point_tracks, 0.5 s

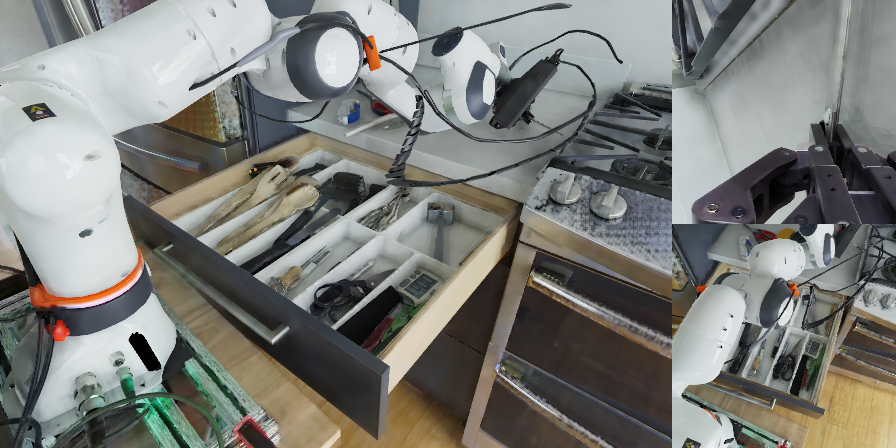R 461 -258 1024, 73 27 63, -56 76 32, 11. Camera 412, -2 -82 -57
0: (502.7, 94.5, 0.948)
1: (531.1, 111.8, 1.019)
2: (522.0, 122.8, 1.029)

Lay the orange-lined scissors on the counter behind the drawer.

0: (500.8, 95.1, 0.957)
1: (527.8, 112.9, 1.029)
2: (522.3, 120.0, 1.035)
